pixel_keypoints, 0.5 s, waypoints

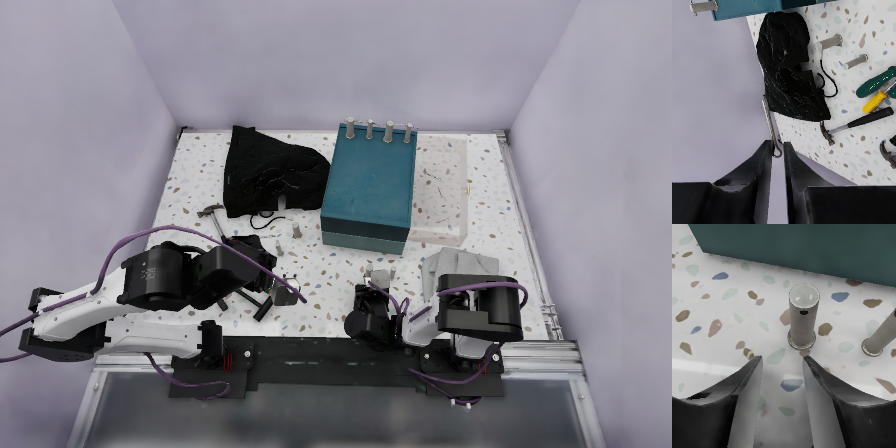R 79 163 1003, -14 -69 71, 99 -11 10, 34. L -159 38 746, 43 -28 86, -23 89 40, 7. Camera 979, -1 -50 -87

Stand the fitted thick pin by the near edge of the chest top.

R542647504523589502546585500 L375559488418530485419516488
